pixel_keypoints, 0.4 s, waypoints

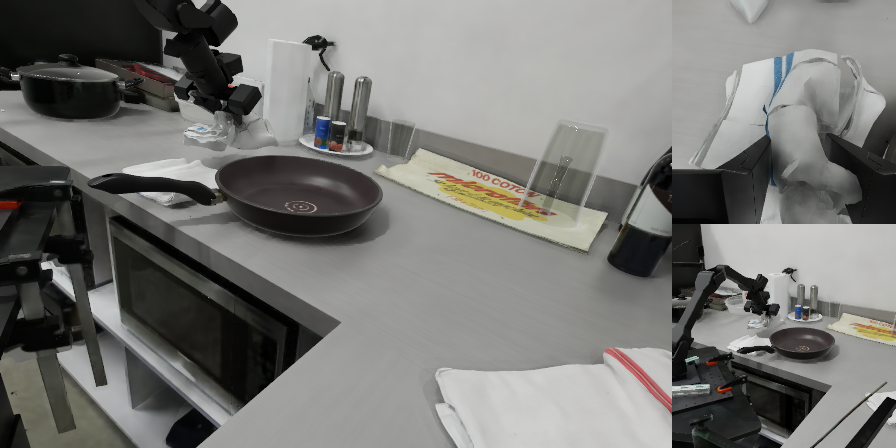R -231 -231 857, 17 50 85, 88 30 -35, 34. Camera 309, 14 -89 -43

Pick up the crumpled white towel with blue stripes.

R375215408395292419412298416
